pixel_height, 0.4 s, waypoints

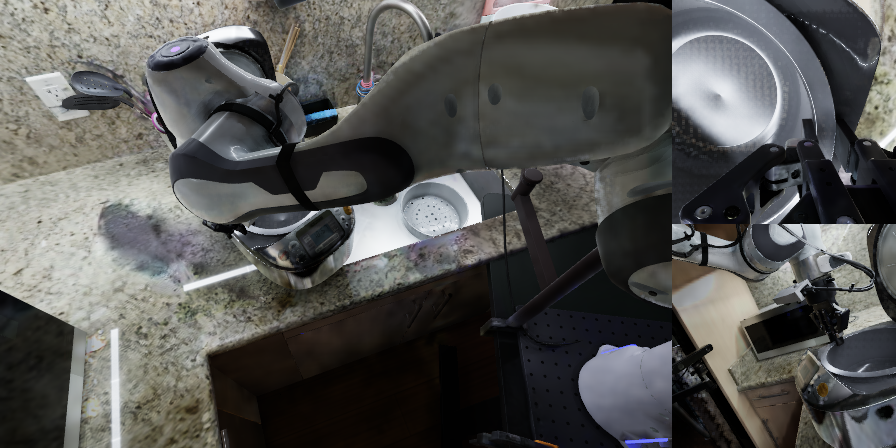R -171 561 359, 0 100 -1, -53 0 -85, 15. Camera 876, 0 84 54, 100 0 0

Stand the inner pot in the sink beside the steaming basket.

R233164472472500528485
